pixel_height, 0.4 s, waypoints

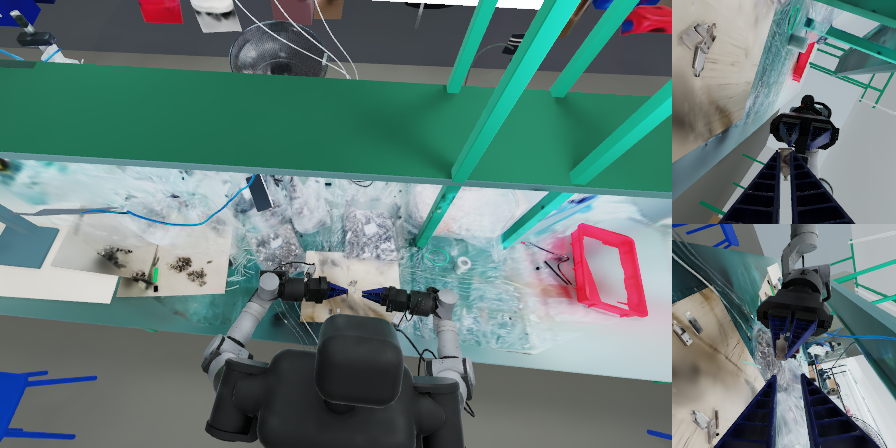R 125 1224 325, -99 6 10, -3 -96 28, 22. L 56 1237 343, 97 24 9, 19 -91 38, 10. Camera 1367, 2 89 45, 100 -2 0

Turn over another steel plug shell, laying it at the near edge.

R376299132543496476499 L345300088516505546490
